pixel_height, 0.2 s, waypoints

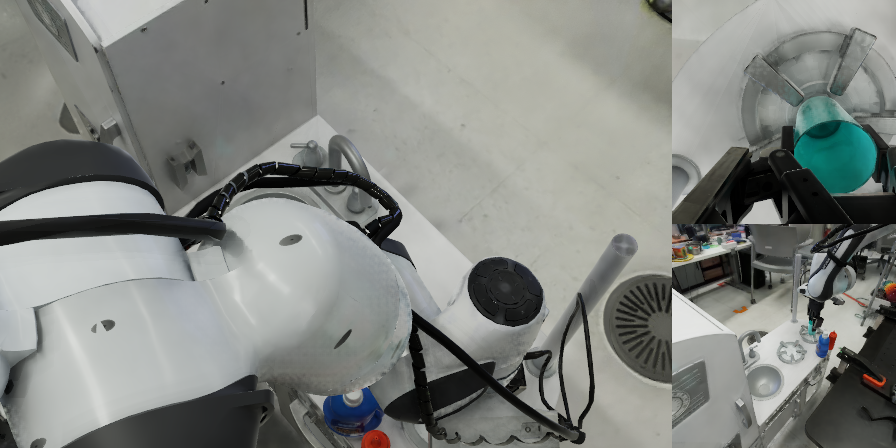R 151 995 282, 0 100 0, -100 0 -5, 47. Camera 1052, 0 88 47, 100 0 0

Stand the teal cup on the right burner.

R457398060500500500532
